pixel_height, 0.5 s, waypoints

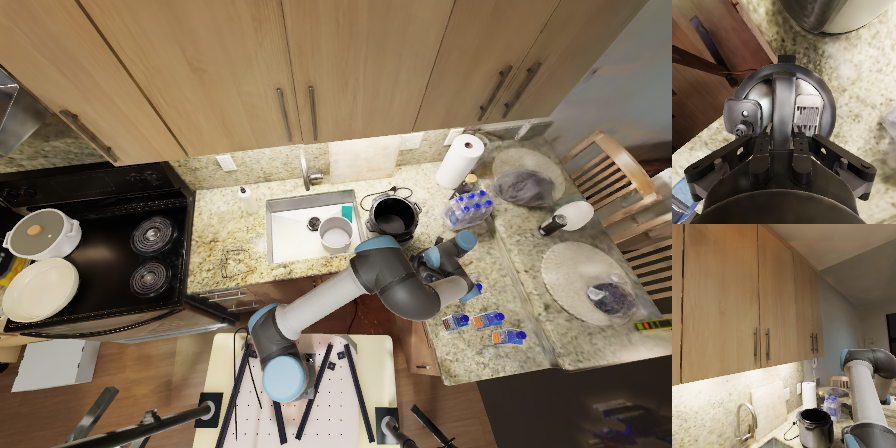R 487 1227 411, 0 100 0, 47 0 88, 27. Camera 1347, 0 89 45, 100 0 0

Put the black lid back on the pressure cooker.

R456251288500500499473
